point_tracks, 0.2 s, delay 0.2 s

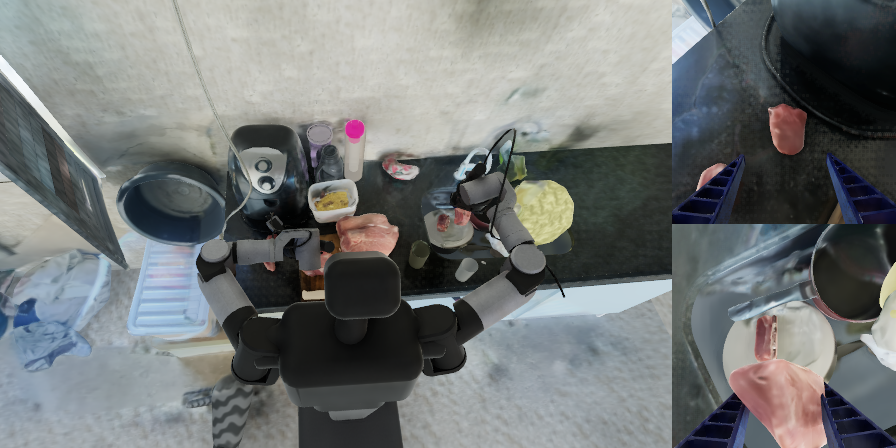R 470 -56 1325, 13 10 99, 94 32 -16, 52. L -208 64 1309, -48 -7 87, 72 -60 35, 71. Camera 1222, -1 -51 -86
0: (470.5, 203.6, 1.207)
1: (453.2, 205.8, 1.331)
2: (472.5, 211.8, 1.319)
10: (291.3, 245.3, 1.204)
11: (288.6, 233.9, 1.325)
12: (269.3, 249.2, 1.293)

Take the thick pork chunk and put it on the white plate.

0: (473.0, 213.2, 1.280)
1: (462.1, 216.5, 1.401)
2: (470.1, 219.0, 1.395)
10: (291.3, 245.3, 1.204)
11: (288.5, 234.0, 1.324)
12: (269.4, 249.1, 1.292)
